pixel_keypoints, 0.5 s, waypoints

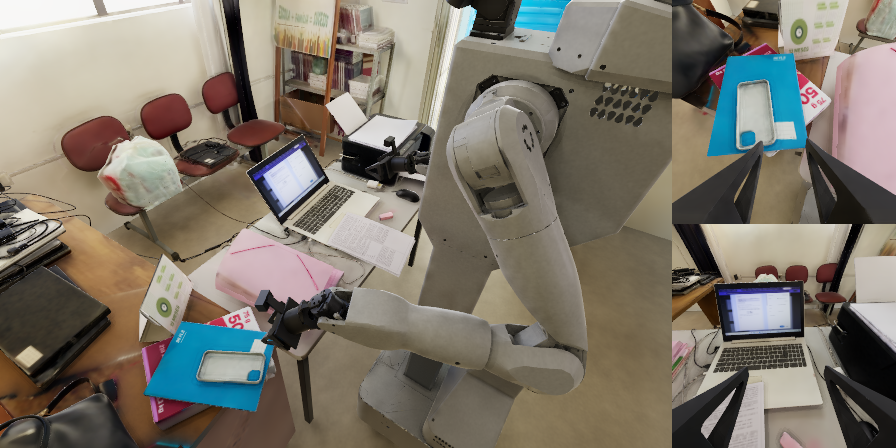R 148 -227 1326, -78 -8 63, 57 -53 63, 89. L -165 264 850, -73 40 56, 20 -65 74, 51. Camera 939, 1 -75 -66

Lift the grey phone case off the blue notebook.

R566410499 L458667461431672460423709464
